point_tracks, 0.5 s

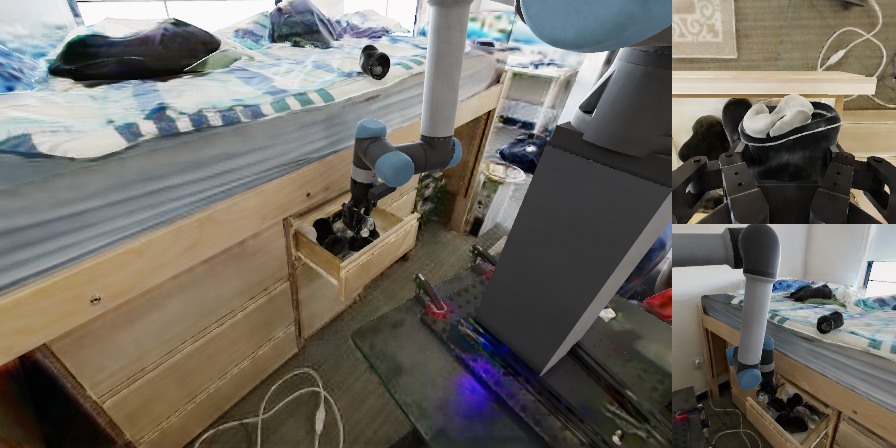R 68 -8 978, -6 78 62, -71 41 -58, 58. Camera 168, 2 -81 -59
0: (363.4, 187.3, 0.903)
1: (367.3, 216.2, 1.000)
2: (350.0, 226.6, 0.955)

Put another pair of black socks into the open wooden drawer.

0: (359.8, 194.0, 0.925)
1: (357.1, 222.6, 1.016)
2: (349.0, 227.5, 0.994)
